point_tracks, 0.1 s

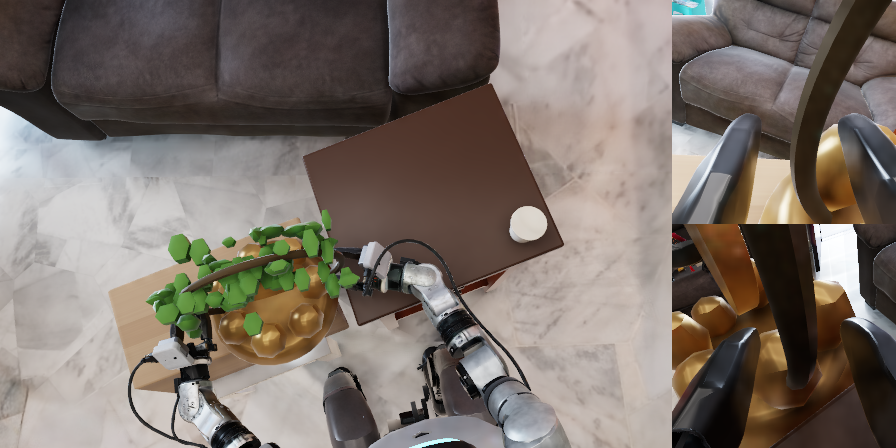R -3 75 1074, -94 -18 27, 28 -88 38, 44. L -270 158 1073, -17 -92 35, 92 -27 -27, 43. Camera 1859, -9 -26 -96
0: (397.8, 277.9, 1.041)
1: (329.4, 280.5, 1.062)
2: (339.0, 249.1, 1.086)
10: (194.7, 376.0, 1.031)
11: (203.7, 305.9, 1.065)
12: (174.4, 313.9, 1.081)

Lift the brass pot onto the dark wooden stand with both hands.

0: (395.1, 277.0, 1.043)
1: (327.3, 278.8, 1.065)
2: (336.4, 249.3, 1.088)
10: (196.7, 371.6, 1.036)
11: (205.8, 302.3, 1.070)
12: (177.9, 309.6, 1.086)
